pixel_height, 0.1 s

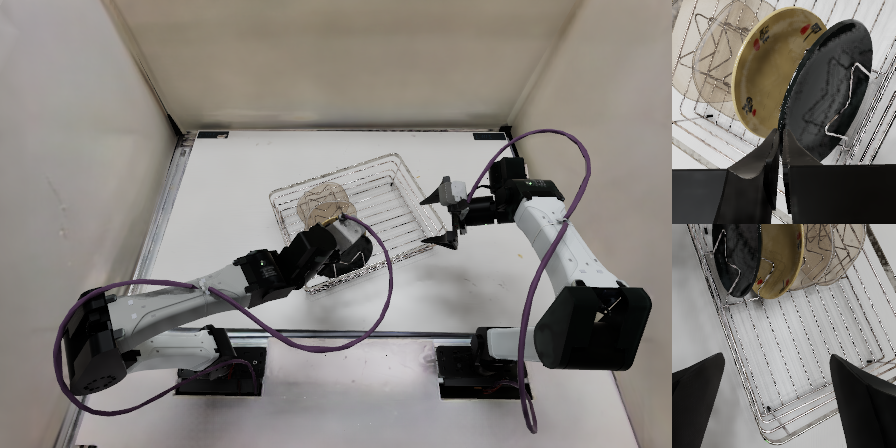R 195 651 393, -91 40 14, 2 -28 96, 85. L -33 689 353, 40 56 73, 68 35 -65, 5. Camera 855, -1 86 51, 100 1 0

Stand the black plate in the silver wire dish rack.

R425221204500500500499 L328245162504498497495
